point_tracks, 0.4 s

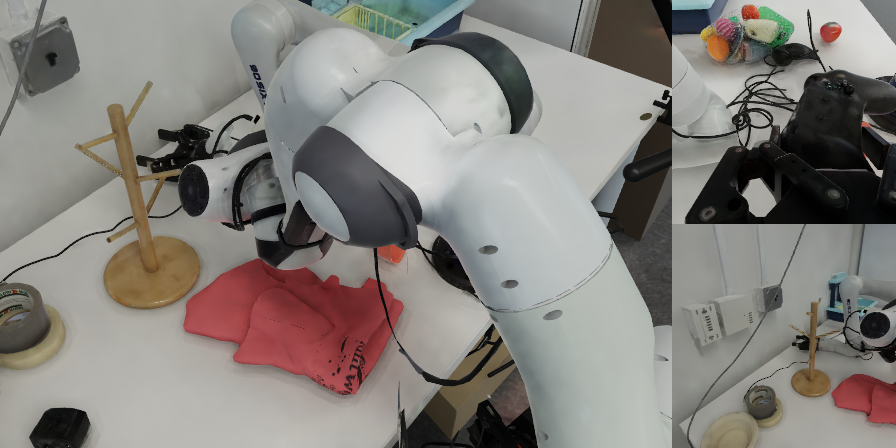R -1 -52 1268, 54 -2 84, 75 47 -47, 78. Camera 974, 0 -72 -69
0: (293.5, 192.1, 1.167)
1: (314.1, 180.3, 1.291)
2: (357.5, 206.7, 1.245)

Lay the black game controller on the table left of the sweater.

0: (266.7, 209.1, 1.126)
1: (299.8, 203.0, 1.240)
2: (325.3, 219.6, 1.213)
